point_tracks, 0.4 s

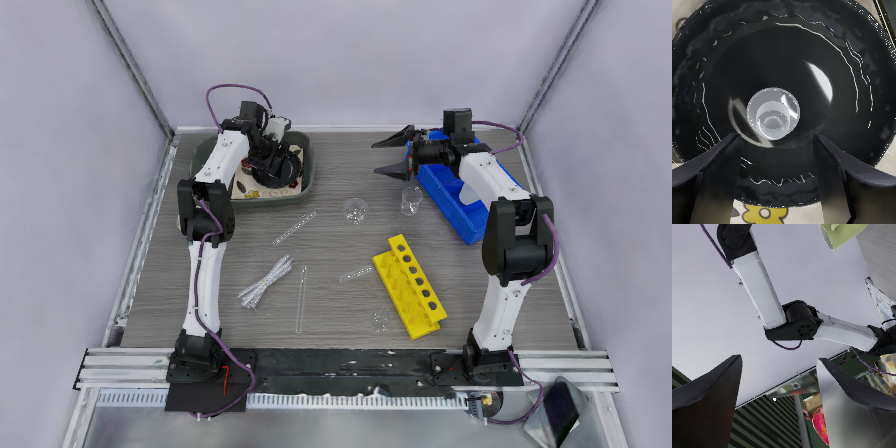R 100 -156 906, -94 -4 33, 12 88 46, 54. L -194 -164 1159, 27 11 96, 86 41 -29, 50. Camera 951, -2 -51 -86
0: (431.3, 156.7, 0.867)
1: (377.7, 142.0, 0.889)
2: (379.9, 172.3, 0.923)
10: (252.2, 158.6, 1.045)
11: (280.9, 173.7, 1.149)
12: (262.0, 165.1, 1.170)

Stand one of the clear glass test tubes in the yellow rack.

0: (447.8, 159.6, 0.834)
1: (391.2, 149.8, 0.871)
2: (397.2, 179.7, 0.904)
10: (247.3, 141.5, 0.962)
11: (274.5, 156.6, 1.072)
12: (261.1, 150.0, 1.084)
